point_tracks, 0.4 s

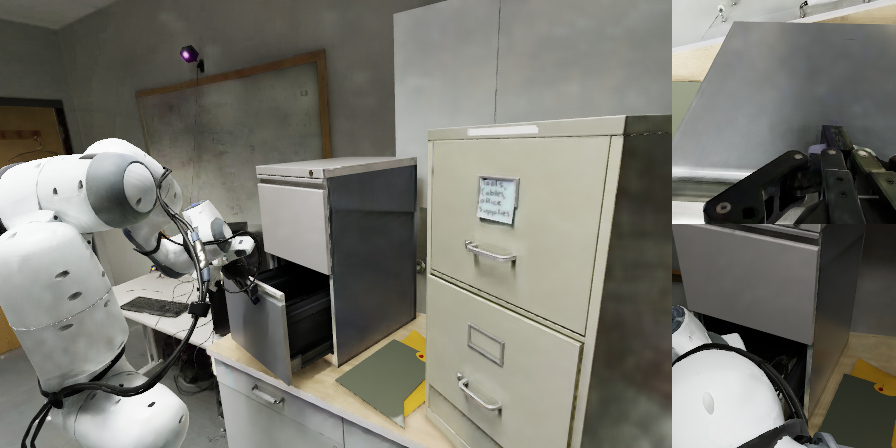R -250 233 1070, 35 82 45, -66 -13 74, 0. Camera 760, -5 -97 -24
0: (235.9, 270.1, 1.016)
1: (256.3, 300.6, 1.063)
2: (253.2, 298.7, 1.078)

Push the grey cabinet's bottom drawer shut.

0: (262.9, 262.6, 1.078)
1: (281.2, 291.2, 1.128)
2: (277.8, 289.5, 1.142)
